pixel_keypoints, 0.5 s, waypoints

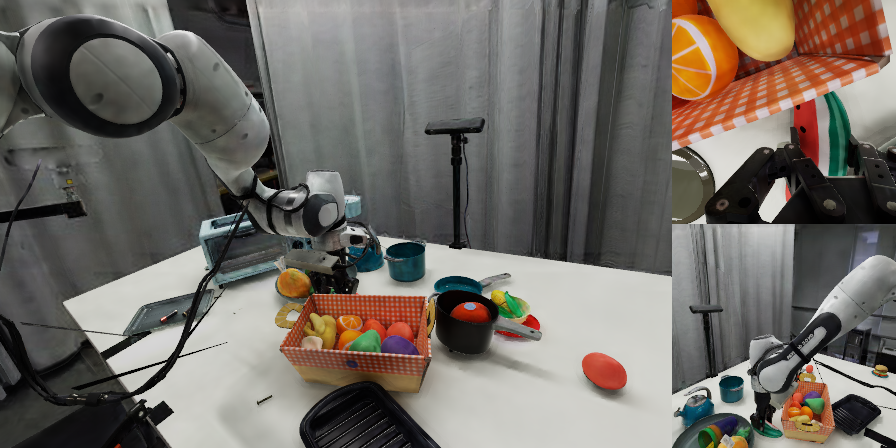R -1 213 793, 8 96 27, -81 -10 58, 44. Camera 471, -15 -94 -31

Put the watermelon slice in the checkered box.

R495488462504559479496558450
